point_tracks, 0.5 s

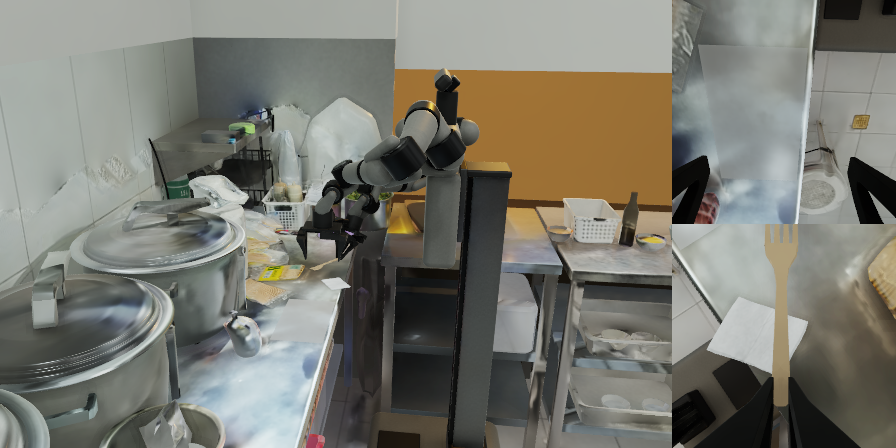R 12 101 1929, -37 93 -7, -73 -24 64, 9. L -38 89 1694, -2 94 33, 99 5 -11, 89. Camera 833, 0 -94 -34
0: (353.8, 220.8, 1.937)
1: (343.2, 257.1, 1.919)
2: (336.6, 254.6, 1.938)
10: (322.8, 215.2, 1.654)
11: (341.9, 257.2, 1.688)
12: (303.1, 254.9, 1.700)

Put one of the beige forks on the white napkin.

0: (360.0, 230.6, 1.936)
1: (351.6, 267.4, 1.916)
2: (344.9, 265.4, 1.930)
